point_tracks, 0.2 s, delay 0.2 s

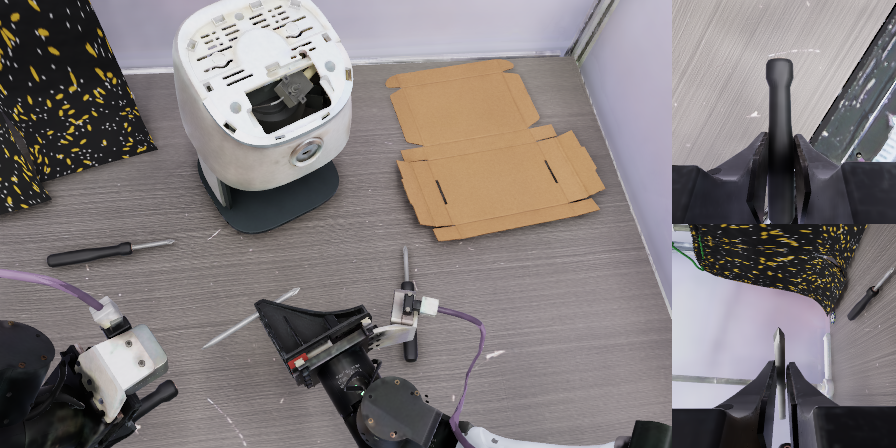R -72 94 700, -51 -76 40, 4 44 90, 6. L -214 194 640, 49 3 87, 61 70 -36, 19. Camera 866, 7 -47 -88
0: (325.4, 404.5, 0.652)
1: (269.0, 305.3, 0.688)
2: (272.0, 312.9, 0.711)
10: (12.3, 450.6, 0.535)
11: (132.9, 432.5, 0.633)
12: (113.9, 401.0, 0.647)

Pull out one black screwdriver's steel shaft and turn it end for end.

0: (328.1, 406.3, 0.658)
1: (264.9, 314.5, 0.698)
2: (278.4, 311.0, 0.712)
10: (32.9, 429.9, 0.537)
11: (149.5, 400.0, 0.635)
12: (139.5, 383.9, 0.642)
